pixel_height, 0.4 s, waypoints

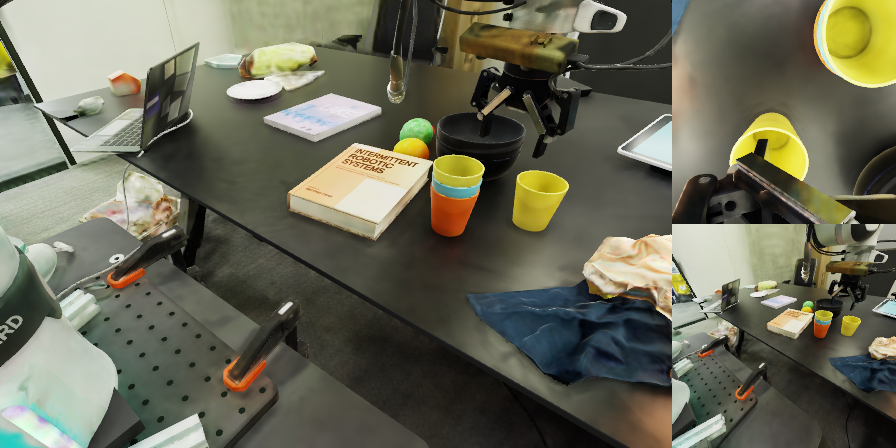R 271 269 579, -1 100 3, -62 -3 79, 91. Camera 412, -1 58 81, 100 2 0

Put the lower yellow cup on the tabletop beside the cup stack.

R475149150497499499501
